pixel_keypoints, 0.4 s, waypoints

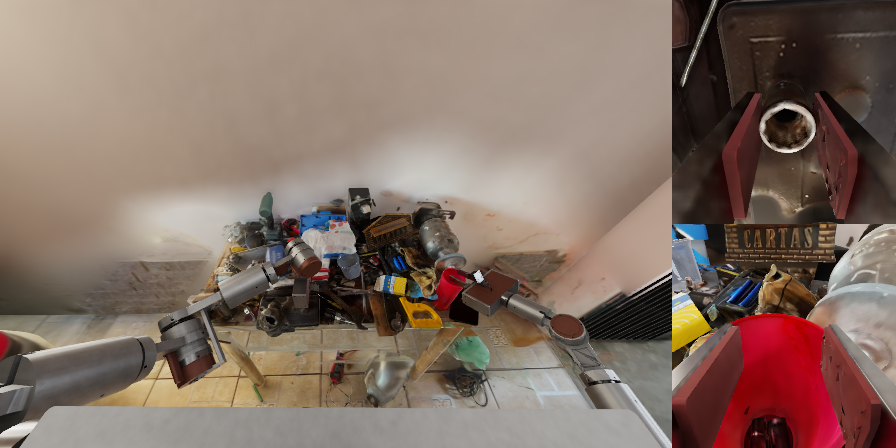R 430 185 815, -46 -24 86, 84 -44 33, 36. L -117 289 883, 1 73 68, 1 68 -73, 22. Base. Camera 881, -1 -73 -68

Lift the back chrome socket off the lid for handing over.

R656600489614582489627568493 L467584494470616500471606488 B500500500
